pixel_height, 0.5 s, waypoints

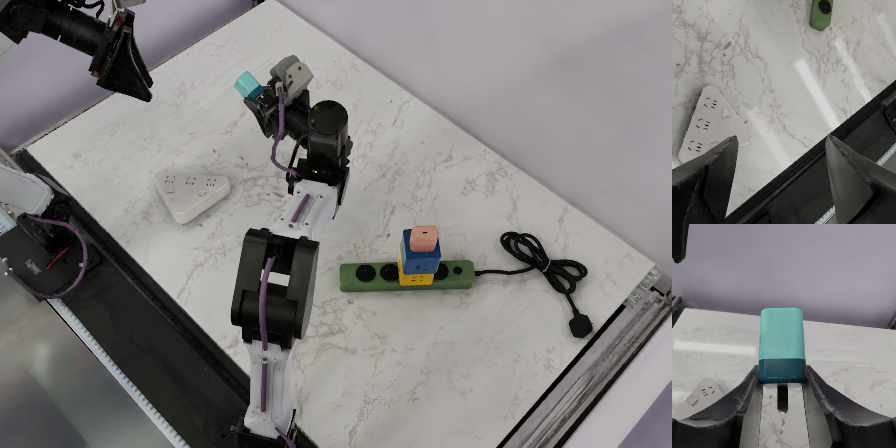R -130 869 844, -73 -13 67, 69 -13 72, 27. L -308 838 842, 85 52 -6, 19 -40 -90, 61. Camera 1175, 0 83 56, 100 0 0

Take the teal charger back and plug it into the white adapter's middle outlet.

R256092321504501498473 L179053382440466480501
